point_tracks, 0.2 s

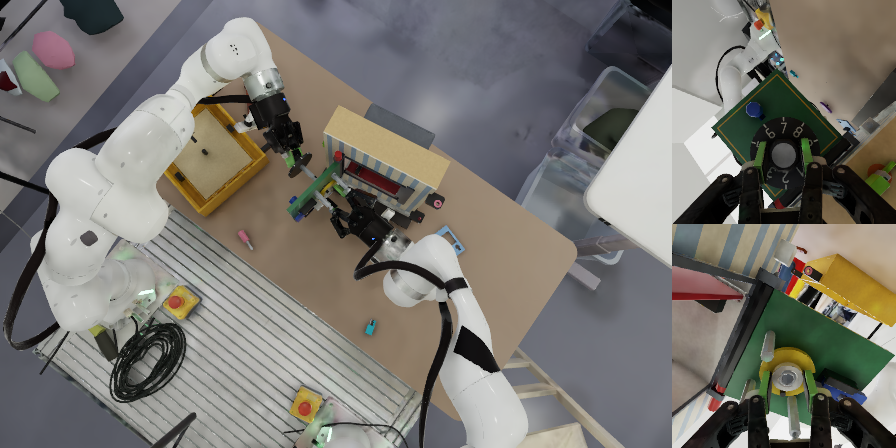R -8 -71 1097, -74 -66 8, -58 70 42, 33. L -102 -158 1110, 37 91 19, 42 -34 84, 33. Camera 1267, 0 -14 -99
0: (369.4, 227.7, 1.087)
1: (339.2, 187.5, 1.086)
2: (326.8, 203.0, 1.108)
10: (276.4, 114.7, 1.088)
11: (300.4, 158.3, 1.133)
12: (289.9, 163.0, 1.088)

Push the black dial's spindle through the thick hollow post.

0: (369.4, 227.7, 1.087)
1: (335.3, 192.4, 1.092)
2: (330.6, 198.3, 1.101)
10: (276.8, 114.9, 1.087)
11: (297.8, 159.9, 1.118)
12: (293.8, 161.8, 1.101)
